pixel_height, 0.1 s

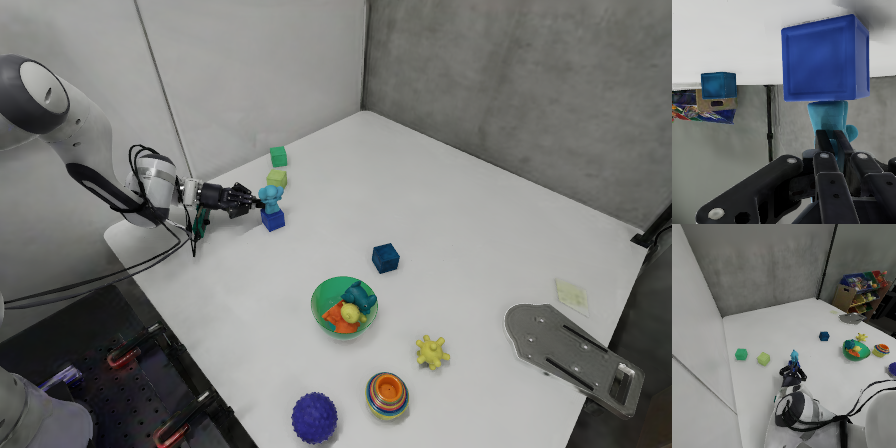R -204 661 776, 97 24 8, -7 -5 100, 8. Camera 750, 2 69 72, 100 -2 0

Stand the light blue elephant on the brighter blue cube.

R261204088500500500496
